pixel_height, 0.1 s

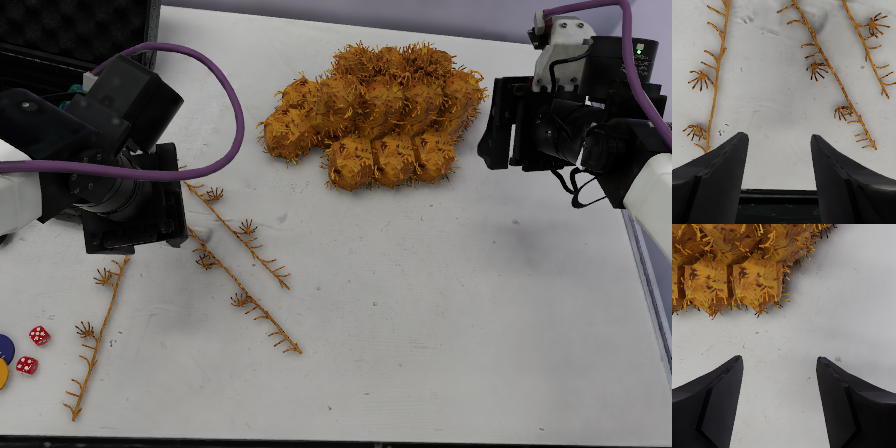R 283 538 421, -14 68 72, 99 2 17, 55. L -131 591 290, 6 93 36, 98 -13 18, 49. Camera 717, 11 87 48, 99 -13 0

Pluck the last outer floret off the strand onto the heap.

R543192165492525499500 L093217147531534511506
